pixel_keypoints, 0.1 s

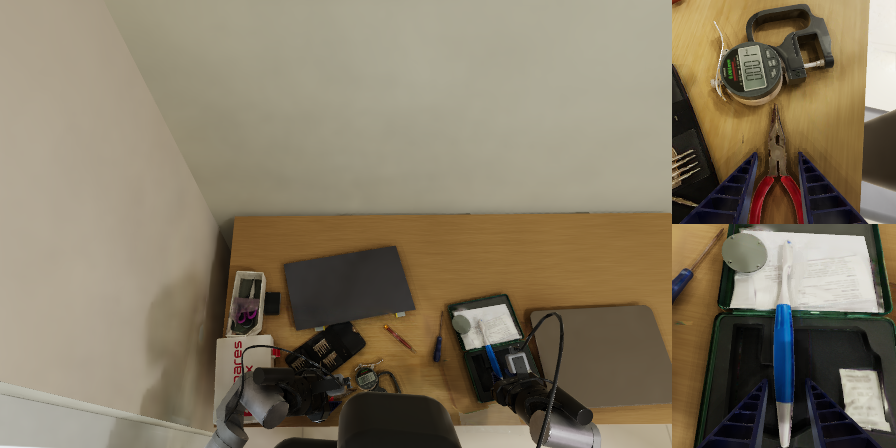R 424 383 1218, -15 -18 97, 97 -23 11, 34. L 4 438 1215, 64 23 74, 19 88 -44, 37. Camera 1297, 0 -45 -89

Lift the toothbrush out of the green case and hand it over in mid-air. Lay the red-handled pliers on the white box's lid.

R687759504653725504670719504 L470757504504769505500739502
